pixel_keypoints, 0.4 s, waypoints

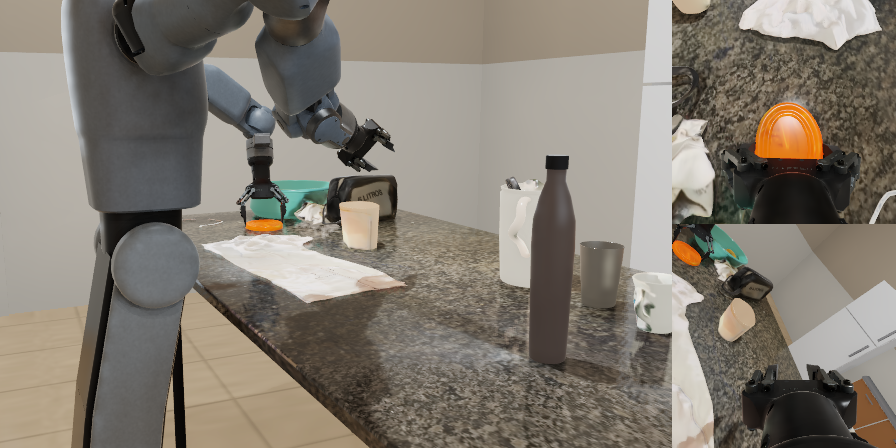R 91 -125 1324, 47 20 86, 66 -72 -20, 44. L -197 6 1892, 7 98 -17, -98 4 -20, 97. Camera 331, 0 -99 -17

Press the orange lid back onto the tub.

R519375500535423500559382500 L428423494412488495449486493
